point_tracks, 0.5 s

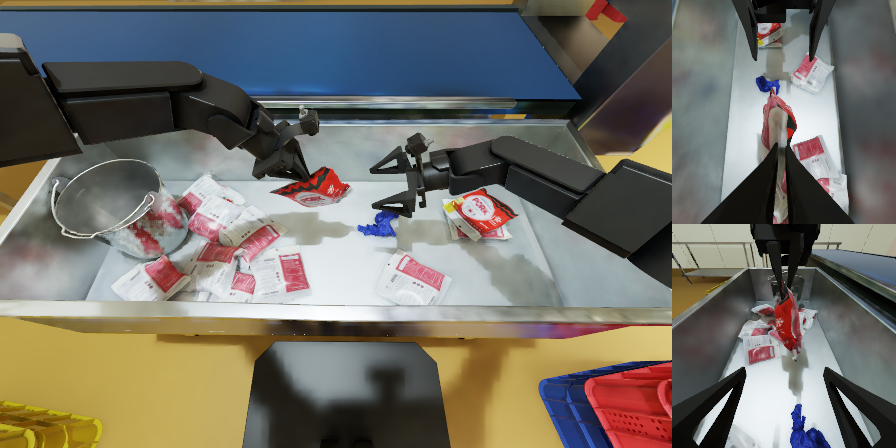R 84 -76 525, -94 15 31, 2 -87 50, 89. L -64 -95 500, 57 42 70, -2 86 -50, 8. Base. Camera 682, -1 -50 -87
0: (438.4, 174.6, 0.488)
1: (378.1, 209.0, 0.497)
2: (375.1, 167.2, 0.552)
10: (254.9, 135.1, 0.415)
11: (303.0, 181.3, 0.493)
12: (304.1, 170.5, 0.507)
base: (0.000, 0.000, 0.000)

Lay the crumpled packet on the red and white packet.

0: (413.5, 176.3, 0.501)
1: (355.4, 210.4, 0.511)
2: (354.3, 168.5, 0.565)
10: (254.9, 135.1, 0.415)
11: (303.2, 179.8, 0.495)
12: (304.0, 171.9, 0.505)
